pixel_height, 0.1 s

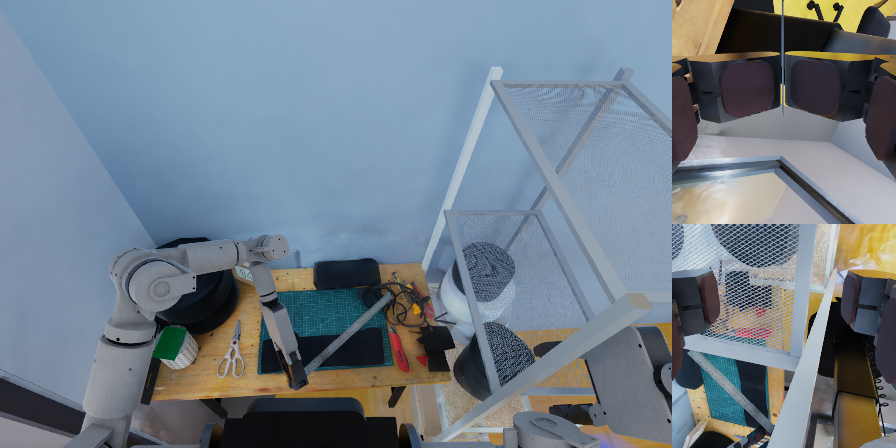R 465 778 221, -1 96 27, 2 27 -96, 101. L -103 1115 291, 27 73 -62, 42 -67 -61, 4. Camera 1195, 1 77 64, 100 -1 0

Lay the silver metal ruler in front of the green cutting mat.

R551379418500500500500 L296387081502506501499
